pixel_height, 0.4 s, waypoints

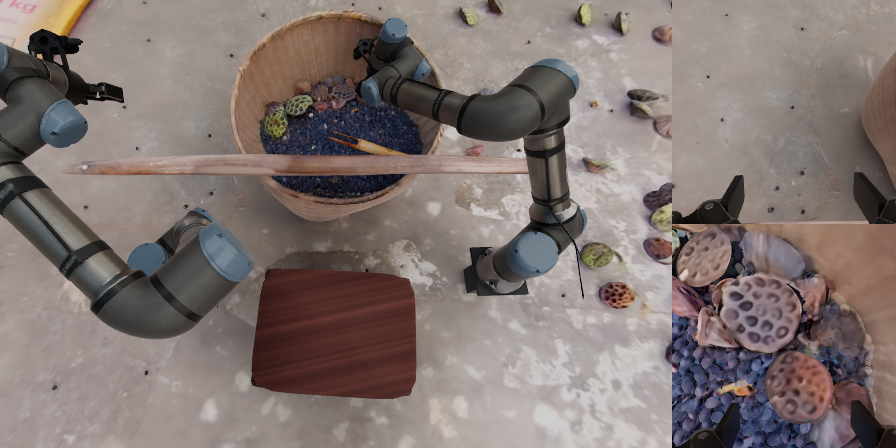R 119 1060 921, -16 98 15, 71 1 70, 88. L -578 705 584, -1 88 47, 100 -1 4, 88. Camera 1324, 0 94 34, 100 0 0

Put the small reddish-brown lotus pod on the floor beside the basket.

R365097204500501499500
